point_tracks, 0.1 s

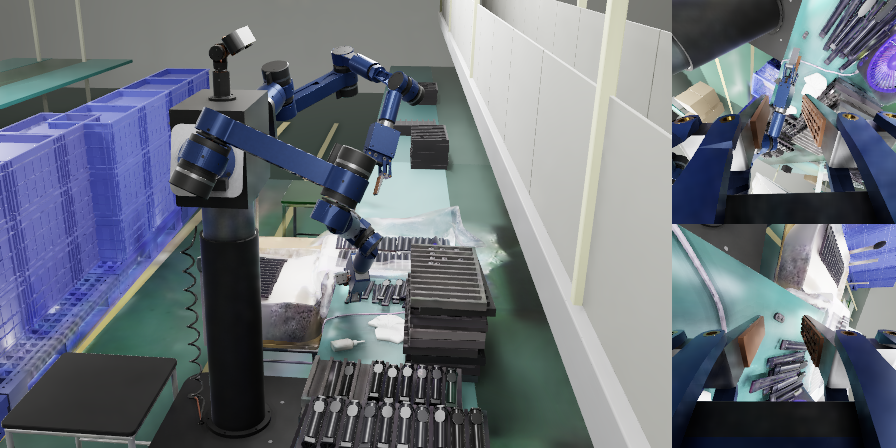R 37 188 2024, -15 43 89, -15 -90 41, 39. L 94 -101 2003, -25 94 -21, 89 32 33, 34. Camera 928, 0 -94 -34
0: (356.5, 275.3, 1.917)
1: (350.7, 300.7, 2.012)
2: (347.4, 281.2, 2.036)
10: (380.2, 148.0, 2.029)
11: (378.3, 190.9, 2.012)
12: (361.2, 184.4, 1.994)

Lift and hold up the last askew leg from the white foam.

0: (358.6, 268.5, 1.898)
1: (352.8, 294.7, 1.992)
2: (349.3, 274.7, 2.017)
10: (380.2, 148.0, 2.029)
11: (378.5, 190.9, 2.012)
12: (361.1, 184.3, 1.994)
